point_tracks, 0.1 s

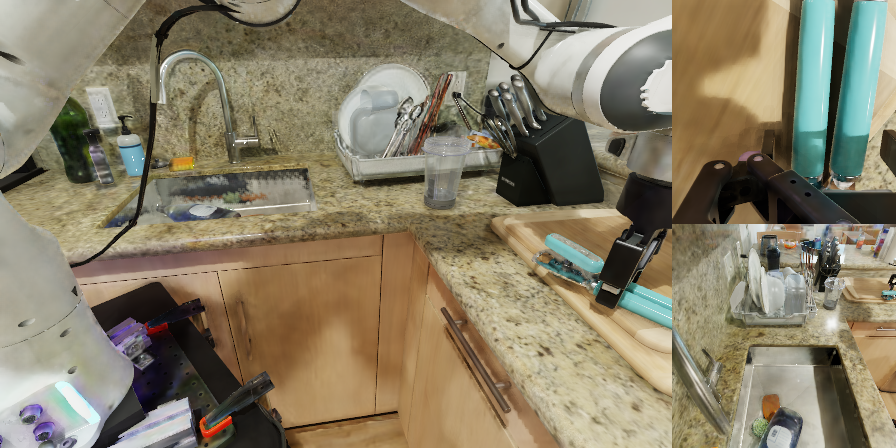R 389 93 459, 1 89 46, -80 28 -53, 78. Camera 348, -3 -88 -47
0: (654.6, 213.1, 0.404)
1: (628.5, 278.2, 0.485)
2: (603.3, 305.7, 0.433)

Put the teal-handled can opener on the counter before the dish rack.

0: (653.2, 214.0, 0.404)
1: (624.2, 284.1, 0.474)
2: (608.7, 300.0, 0.445)
